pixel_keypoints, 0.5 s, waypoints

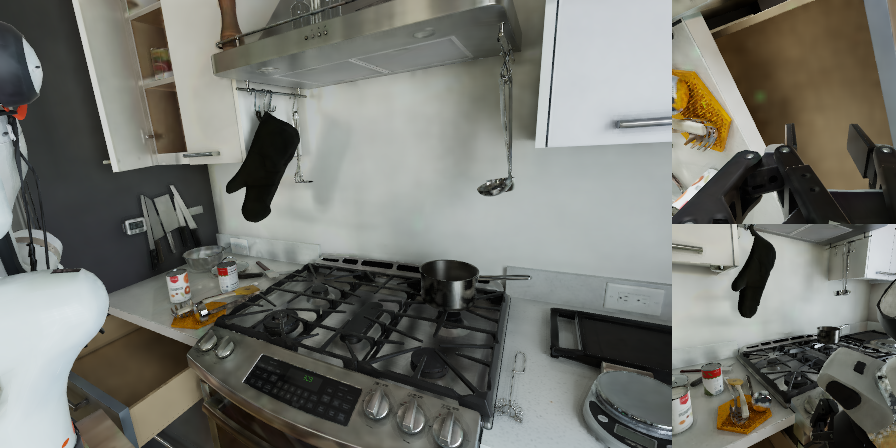R -623 286 836, 26 68 68, -68 63 -37, 43. Camera 546, -7 -97 -24

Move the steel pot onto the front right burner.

R308571699343606650326621669
